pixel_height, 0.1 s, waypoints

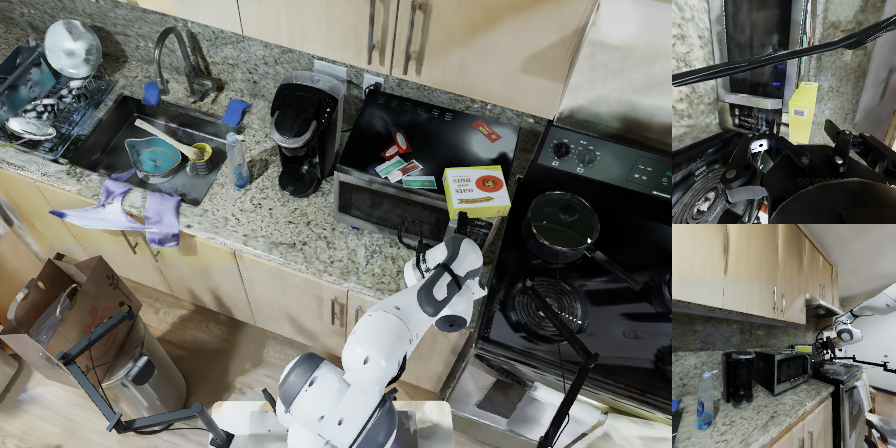R 321 1295 793, 22 33 92, 4 -94 33, 84. Camera 1617, 0 85 53, 100 0 0

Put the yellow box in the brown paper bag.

R461224336504504503501
